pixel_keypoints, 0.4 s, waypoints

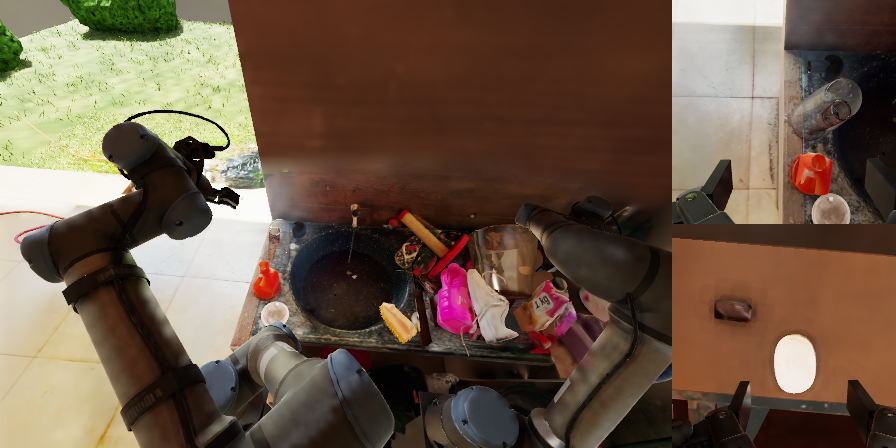R 759 148 1061, -7 66 75, 2 75 -66, 66. L -308 -49 726, 4 24 97, 100 4 -5, 87. Camera 931, 2 -67 -74

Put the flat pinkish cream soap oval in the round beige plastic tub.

R709542535684552535696584531 L359448500404473500363471500
